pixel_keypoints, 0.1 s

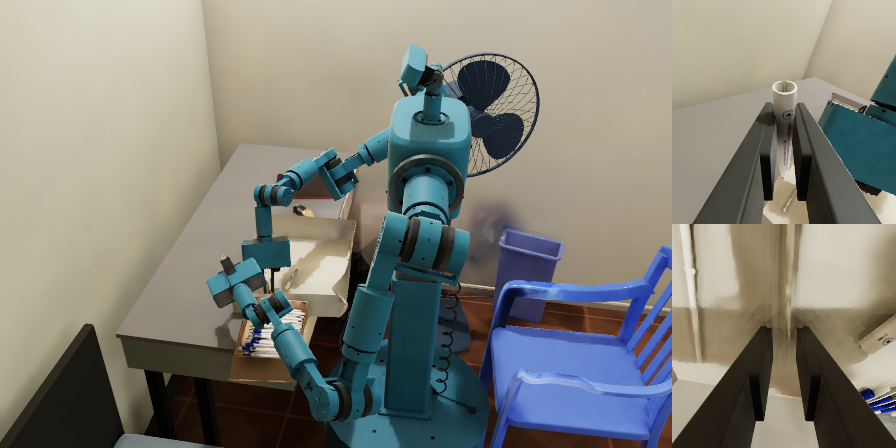R -205 195 1970, 4 95 30, 98 -9 19, 15. L -306 110 1810, -37 -41 84, 88 -45 17, 9. Camera 1290, 0 -83 -56

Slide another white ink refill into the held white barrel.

R431541501429597501438595500 L402589500395556500388561500
